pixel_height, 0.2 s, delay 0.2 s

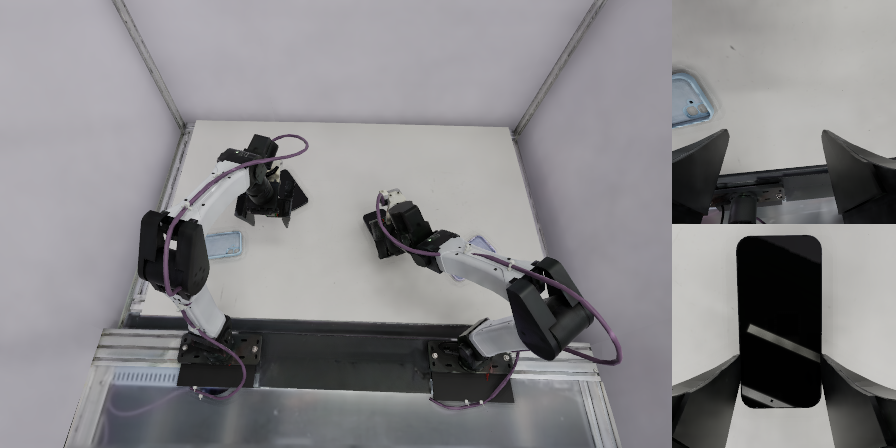R 144 882 451, -25 73 64, 93 0 37, 71. L -176 837 488, 9 98 19, 99 -7 -9, 89. Camera 949, 0 87 49, 100 0 0

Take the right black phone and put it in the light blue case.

R364238085504484501484 L285220109491458499501
